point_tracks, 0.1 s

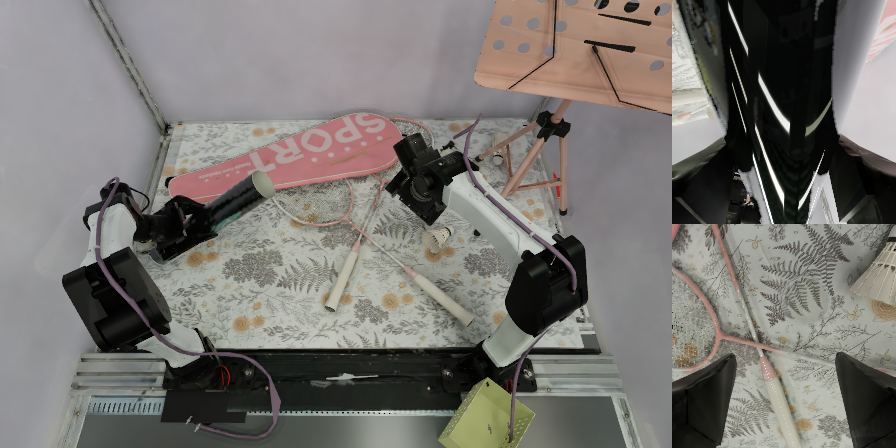R 169 -48 945, 11 0 99, 76 65 -9, 74. L -304 -3 961, 50 3 87, -35 -91 23, 66. Camera 955, -3 -51 -86
0: (413.6, 200.1, 0.825)
1: (393.8, 190.2, 0.949)
2: (425.5, 216.6, 0.941)
10: (161.7, 221.0, 0.857)
11: (200.9, 206.4, 0.971)
12: (211.1, 239.7, 0.951)

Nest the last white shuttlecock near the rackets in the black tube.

0: (430.8, 197.0, 0.842)
1: (409.6, 199.8, 0.968)
2: (439.0, 224.3, 0.948)
10: (161.7, 221.0, 0.857)
11: (203.4, 214.2, 0.966)
12: (208.7, 231.6, 0.956)
